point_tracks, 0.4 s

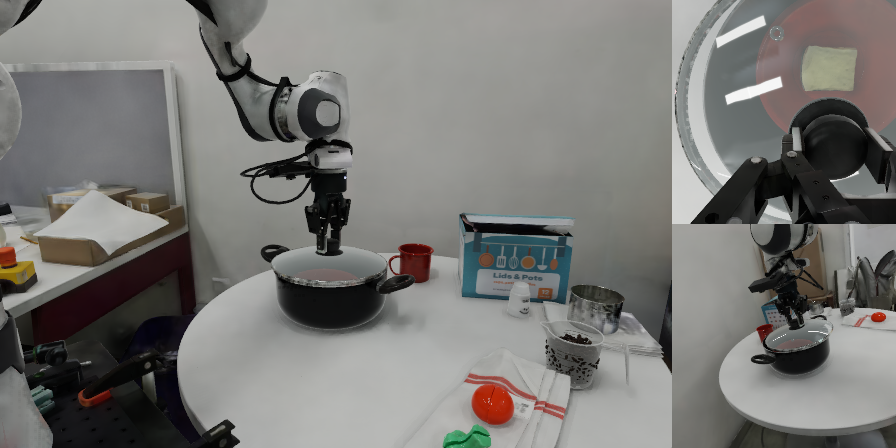R -14 45 926, -1 98 22, 56 -18 81, 46. Camera 440, 0 -96 -26
0: (329.3, 188.7, 0.900)
1: (319.9, 248.8, 0.899)
2: (337.8, 242.1, 0.952)

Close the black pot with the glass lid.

0: (331.6, 183.8, 0.905)
1: (327.9, 241.0, 0.926)
2: (334.9, 238.1, 0.946)
